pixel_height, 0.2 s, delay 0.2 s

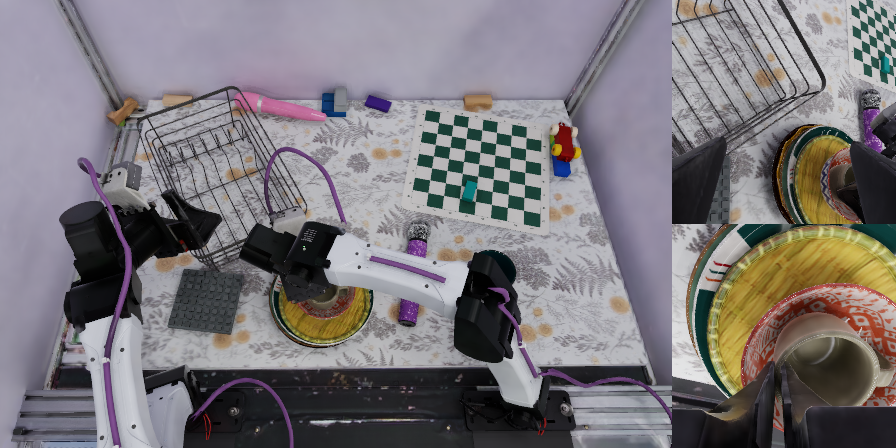R -47 865 359, -9 92 39, 94 -5 33, 6. L -231 727 427, 39 34 86, 83 -54 -16, 85. Camera 979, 1 87 50, 100 -1 0

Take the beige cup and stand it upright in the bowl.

R307291112501499499494 L194220252500500500501
